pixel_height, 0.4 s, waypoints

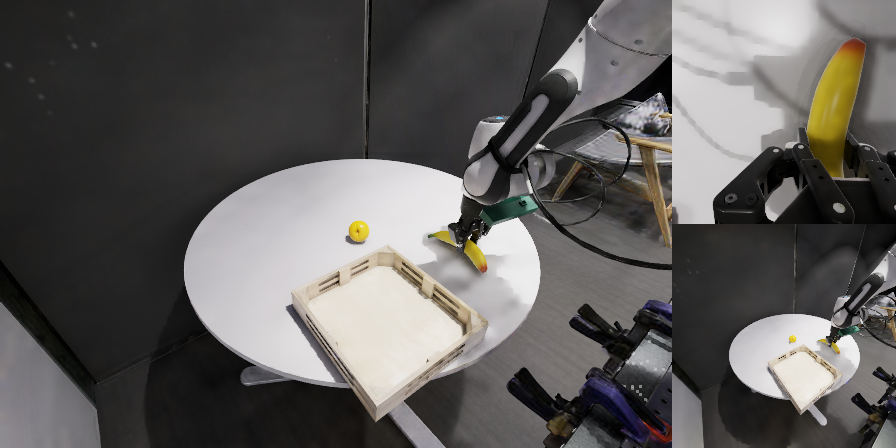R 331 571 688, 0 100 0, -92 0 -38, 32. Camera 588, -2 57 82, 100 4 0

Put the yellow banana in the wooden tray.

R464237073500500500468
